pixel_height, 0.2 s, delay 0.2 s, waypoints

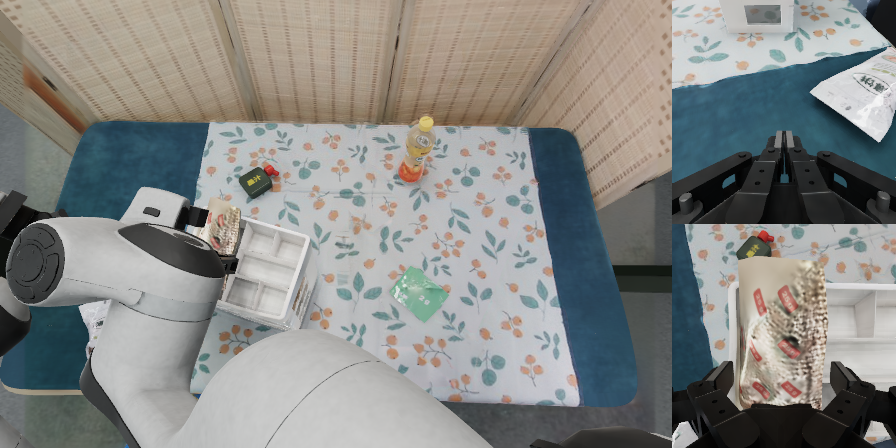R -230 605 208, 10 93 35, 96 1 -29, 85. L -581 772 279, 67 71 -21, -30 0 -95, 2. Camera 869, -1 92 40, 100 1 0

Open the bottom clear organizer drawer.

R224259294483507516456 L080249097501500500498
